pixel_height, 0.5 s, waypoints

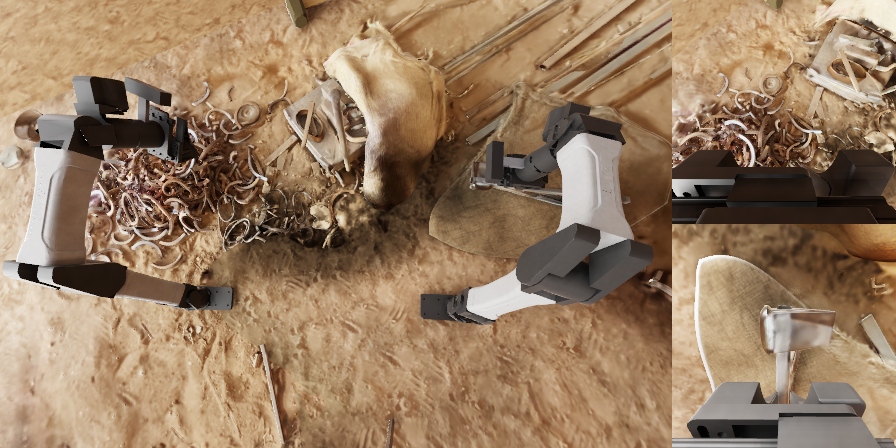R 413 713 204, -8 100 -3, 13 4 99, 16. L -452 590 284, 21 88 43, 90 -1 -44, 50. Camera 794, -11 98 15, 99 11 0

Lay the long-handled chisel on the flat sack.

R558161096512512494484 L187152203
